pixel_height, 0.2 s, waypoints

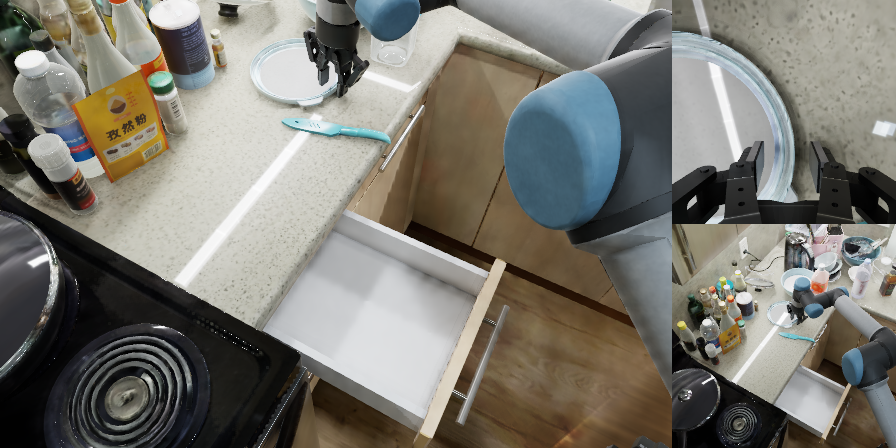R -6 625 759, -7 99 8, 75 11 -65, 36. Camera 651, 0 82 57, 100 0 0

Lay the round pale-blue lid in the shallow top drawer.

R333083025499500501464
